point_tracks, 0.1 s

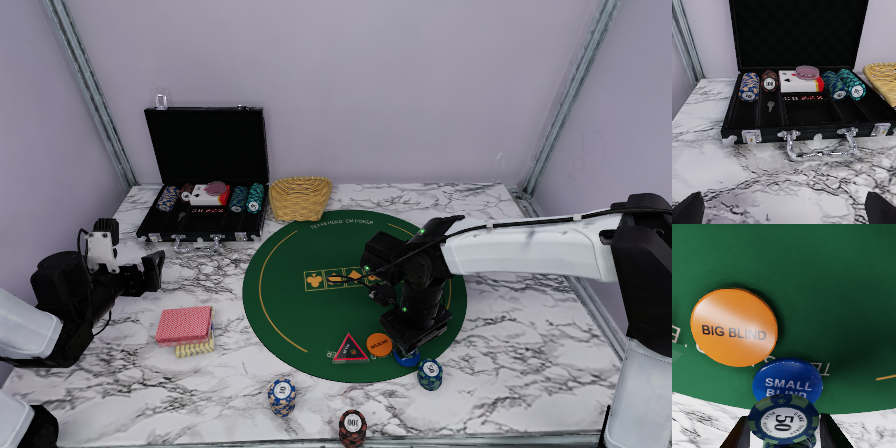R 131 217 667, 0 77 64, 84 -35 42, 39. L -398 64 749, 7 -46 89, 100 3 -6, 95. Camera 637, 1 -76 -65
0: (419.3, 303.2, 0.590)
1: (396.7, 353.7, 0.655)
2: (421.5, 337.7, 0.680)
10: (99.6, 293.3, 0.643)
11: (165.0, 257.0, 0.745)
12: (109.6, 254.8, 0.752)

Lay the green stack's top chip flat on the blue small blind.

0: (418.3, 305.9, 0.599)
1: (397.0, 355.3, 0.664)
2: (420.4, 339.7, 0.688)
10: (99.6, 293.2, 0.643)
11: (165.0, 256.8, 0.745)
12: (109.6, 254.7, 0.752)
